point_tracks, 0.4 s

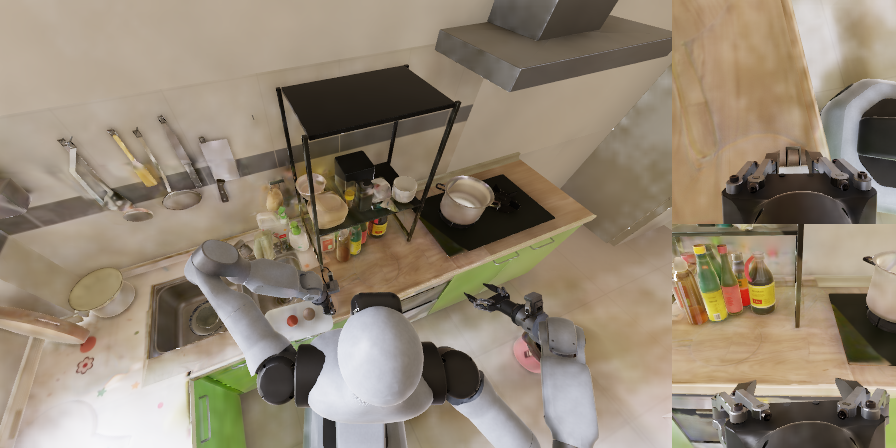R 522 245 994, -32 -22 92, 91 -33 24, 90. L -11 384 1172, 29 56 78, 20 76 -62, 31. Camera 1167, -1 -63 -78
0: (503.1, 304.9, 0.883)
1: (462.8, 294.6, 0.981)
2: (485.8, 283.4, 1.007)
10: (324.8, 301.2, 1.079)
11: (334.6, 315.7, 1.156)
12: (332.4, 304.8, 1.188)

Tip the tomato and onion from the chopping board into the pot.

10: (324.8, 299.2, 1.063)
11: (334.9, 315.2, 1.137)
12: (332.2, 301.9, 1.175)
